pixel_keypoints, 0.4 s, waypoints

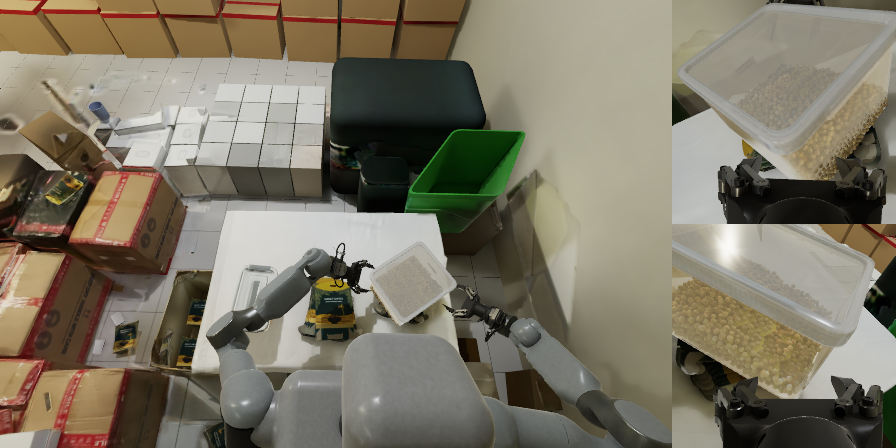R 438 277 1214, -52 -20 83, 50 -86 10, 84. L 145 221 1232, 77 30 57, -24 95 -17, 86. Camera 1307, 2 -48 -88

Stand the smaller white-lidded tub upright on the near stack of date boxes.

R642625494607624495620585494 L512572498531603497538560499
